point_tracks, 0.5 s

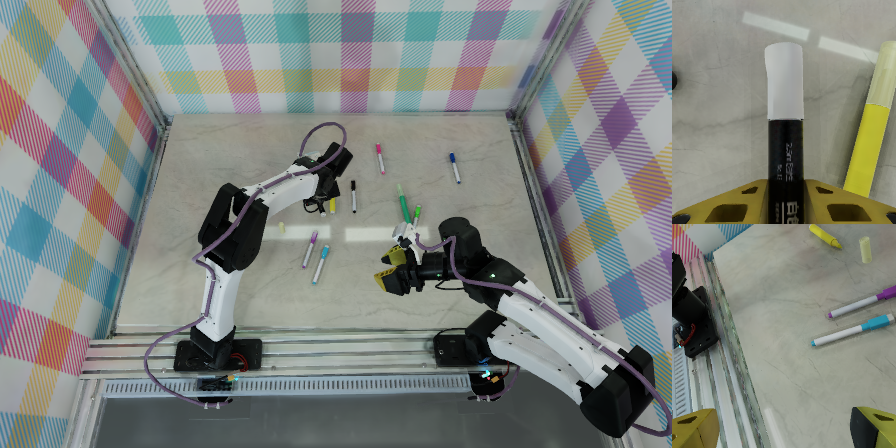R 102 96 862, -88 9 46, 34 -56 76, 56. L -56 -88 1102, -13 1 99, 95 -27 13, 14. Camera 982, 0 -48 -88
0: (439.0, 266.2, 0.806)
1: (378.7, 280.1, 0.833)
2: (387.5, 257.5, 0.891)
10: (319.6, 187.7, 0.983)
11: (321.6, 190.4, 1.104)
12: (309.8, 193.6, 1.100)

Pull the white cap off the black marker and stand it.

0: (438.2, 262.5, 0.804)
1: (377.7, 276.6, 0.828)
2: (385.9, 253.9, 0.885)
10: (292.5, 180.4, 0.936)
11: (312.5, 182.5, 1.050)
12: (305.3, 183.4, 1.055)
